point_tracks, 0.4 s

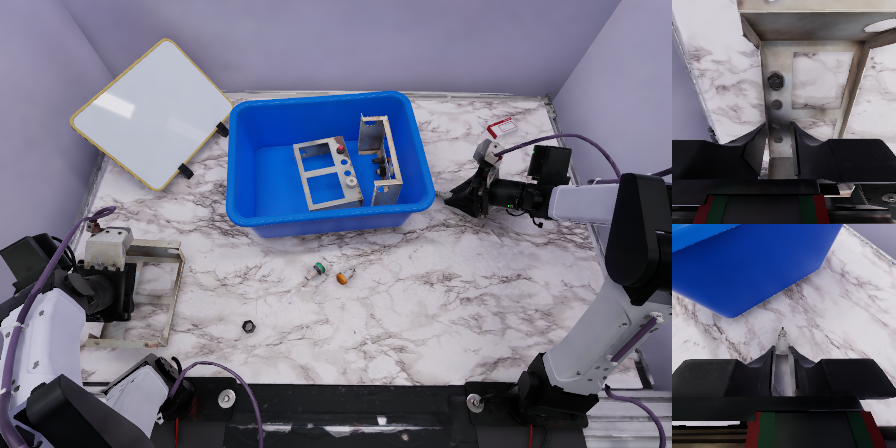R 261 -63 816, -81 -22 54, 48 -77 42, 22. L -409 150 690, -14 4 99, 99 7 14, 37. Camera 715, 1 -47 -89
0: (510.9, 206.0, 0.751)
1: (449.8, 202.7, 0.807)
2: (456.5, 188.7, 0.825)
10: (85.0, 317.8, 0.571)
11: (135.0, 304.5, 0.694)
12: (102.8, 303.3, 0.686)

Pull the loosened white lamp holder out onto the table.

0: (510.9, 206.0, 0.752)
1: (451.6, 198.9, 0.812)
2: (454.8, 192.3, 0.820)
10: (85.7, 318.2, 0.571)
11: (124.5, 305.7, 0.691)
12: (113.1, 305.4, 0.688)
